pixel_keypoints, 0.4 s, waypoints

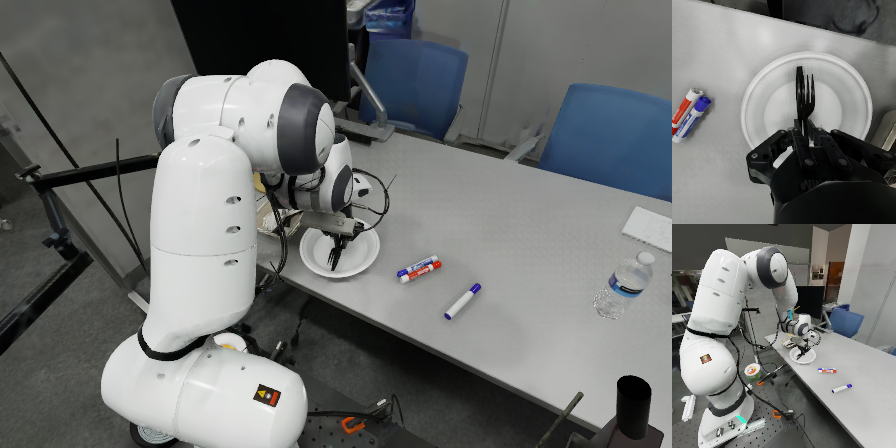R 14 53 1115, 8 70 71, -94 -19 29, 19. Camera 866, -8 -70 -71

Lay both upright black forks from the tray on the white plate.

R502483499509531502501528497
